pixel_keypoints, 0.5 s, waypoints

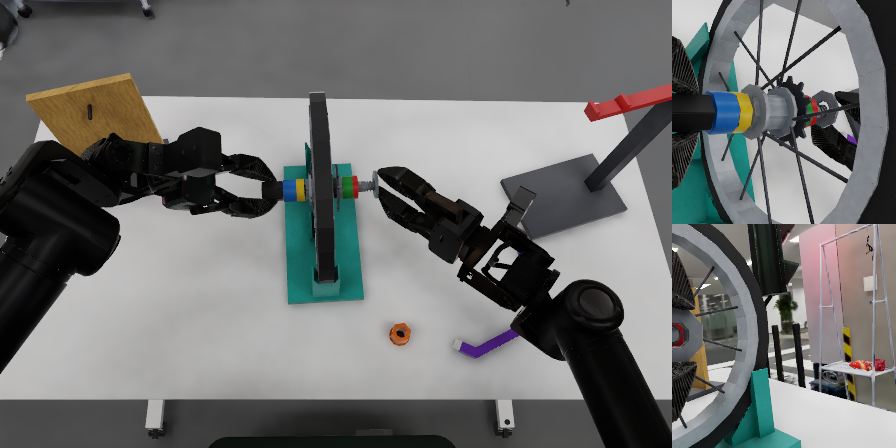R 69 -65 807, -76 -55 35, -1 55 84, 41. L -101 -51 792, 69 8 72, 6 98 -16, 28. Camera 861, 3 -42 -90

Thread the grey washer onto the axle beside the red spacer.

R611500500548432522547443479 L368434500436461503435442497
